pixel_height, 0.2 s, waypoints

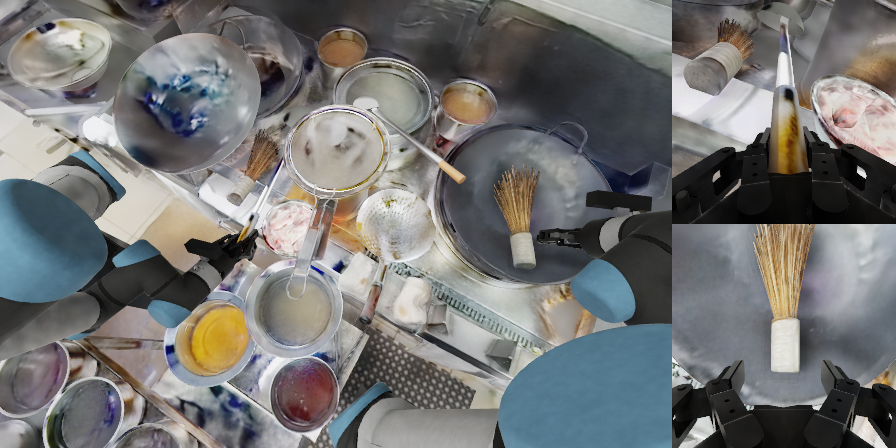R 490 650 218, 4 96 29, 99 0 -14, 69. L -243 823 296, 42 44 79, 90 -32 -30, 25. Camera 929, 0 93 37, 100 0 0

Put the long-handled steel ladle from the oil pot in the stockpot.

R560241279500500500499 L239216188504505505475
